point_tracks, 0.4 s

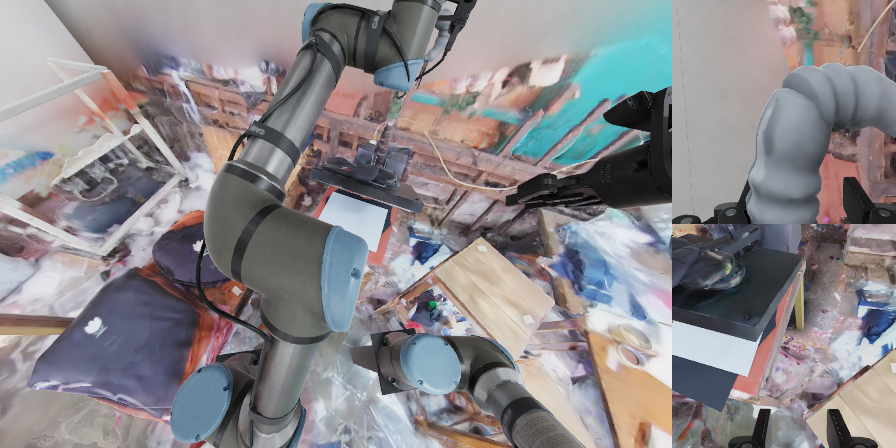R 366 -44 369, -8 11 99, 99 14 7, 39. L 221 -516 482, 33 -50 80, -21 79 57, 58. Camera 747, 7 -56 -83
0: (619.0, 181.0, 0.250)
1: (508.7, 199.5, 0.367)
2: (536.5, 204.0, 0.371)
10: (424.5, 1.4, 0.386)
11: (415.2, 43.3, 0.505)
12: (429.5, 0.2, 0.460)

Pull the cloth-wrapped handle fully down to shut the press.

0: (605.4, 188.5, 0.260)
1: (502.5, 203.4, 0.377)
2: (529.8, 209.8, 0.381)
10: (424.1, -2.0, 0.368)
11: (412.7, 47.6, 0.490)
12: (426.9, 5.4, 0.452)
